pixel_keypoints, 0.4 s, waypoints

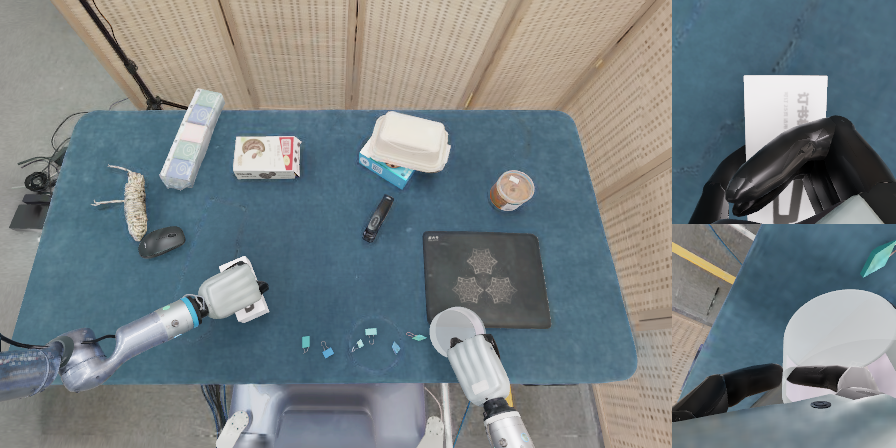R 276 262 730, 33 13 94, -53 -80 29, 1, tips 5 101 102, -10 110 137, -18 87 88, -34 86 78, -50 86 70. L -202 143 790, -9 16 98, 91 -39 15, 53, tips -8 91 121, 4 134 142, 15 84 91, 30 86 78, 46 87 67. Camera 851, 0 -34 -94

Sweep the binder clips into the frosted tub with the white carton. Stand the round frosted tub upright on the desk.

R626771470628744476624734474t500500500i500500500 L409642473427631472413636483t500499501i500500500
